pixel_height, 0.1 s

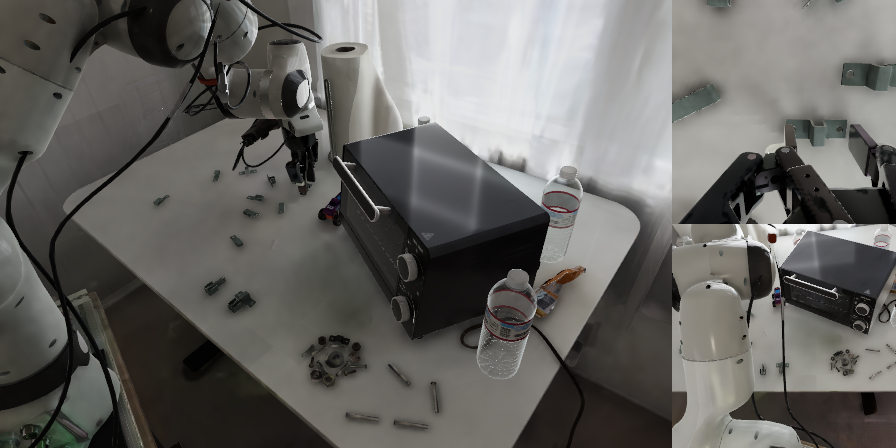R -127 628 960, 0 100 0, 34 0 94, 46. Camera 647, -5 62 78, 100 9 0

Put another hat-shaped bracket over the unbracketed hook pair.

R306184019500500500499
